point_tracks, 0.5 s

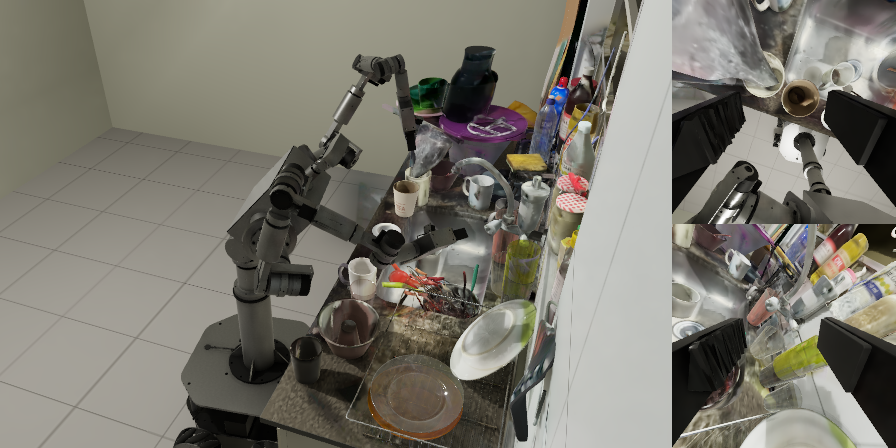R 323 40 1665, 73 -16 66, 58 -37 -73, 65. L 262 -292 2121, 19 79 58, 1 59 -81, 72. Base. Head -2 42. Camera 1236, 0 -83 -56
0: (425.2, 246.3, 1.585)
1: (441.9, 243.7, 1.696)
2: (463.9, 233.0, 1.634)
10: (406.1, 110.8, 2.051)
11: (411.9, 147.7, 2.084)
12: (408.9, 135.1, 2.158)
base: (0.000, 0.000, 0.000)
head: (-0.036, 0.735)

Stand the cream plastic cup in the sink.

0: (425.2, 246.4, 1.585)
1: (441.9, 243.8, 1.695)
2: (463.8, 233.1, 1.634)
10: (409.1, 118.9, 2.028)
11: (415.5, 155.5, 2.069)
12: (409.0, 142.0, 2.140)
base: (0.000, 0.000, -0.002)
